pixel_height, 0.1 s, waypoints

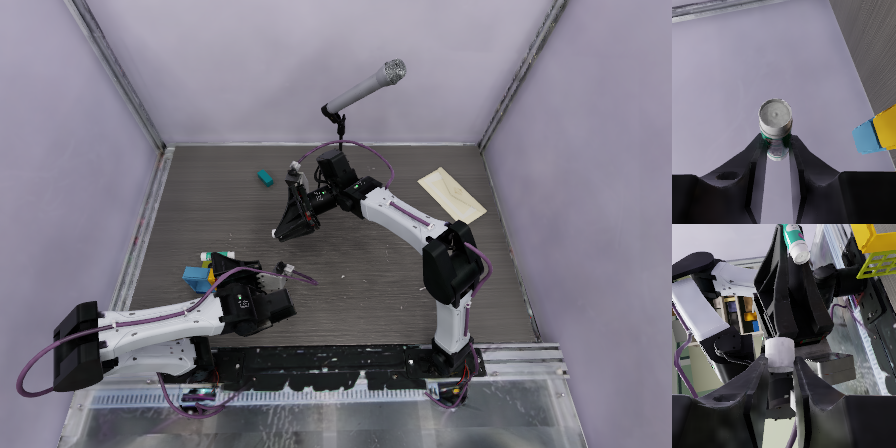R -110 700 390, -91 23 -35, 21 97 9, 19. L -254 743 343, -35 18 92, -6 98 -21, 19. Camera 951, 2 86 51, 100 -2 0

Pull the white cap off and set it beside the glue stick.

R278237256501494501481 L219258214502500498481
